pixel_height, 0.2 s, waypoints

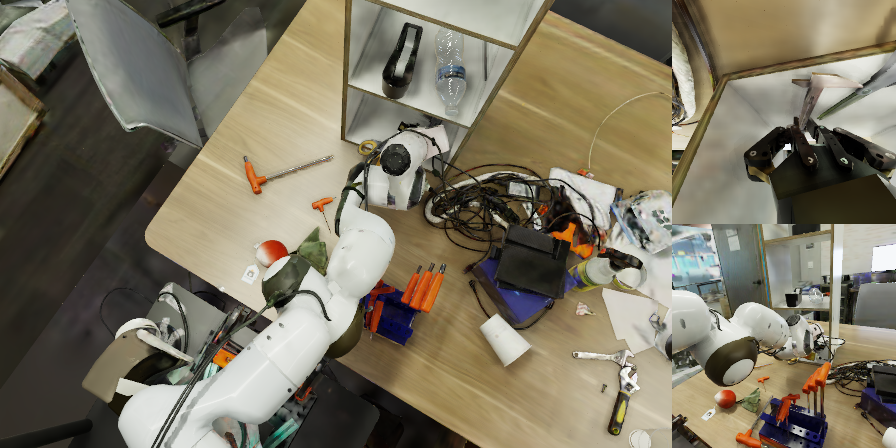R 258 1306 605, 36 76 54, -83 -1 56, 16. Camera 1345, 1 97 26, 100 -1 0

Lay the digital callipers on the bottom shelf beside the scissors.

R426133037499499500484
